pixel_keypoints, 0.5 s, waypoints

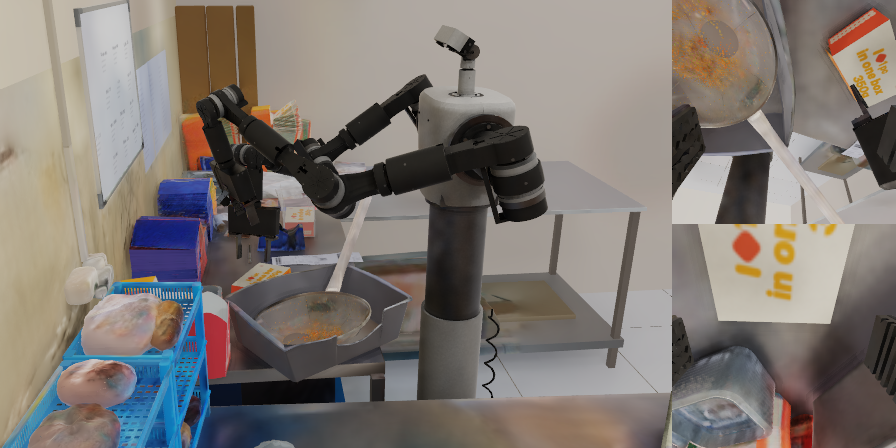R -234 90 1900, -3 98 18, 95 9 -31, 80. L -225 -24 1680, 26 84 48, -52 -30 80, 80. Camera 877, 0 -94 -34

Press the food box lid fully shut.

R407526484392583488423592485 L395423500402477502420496498
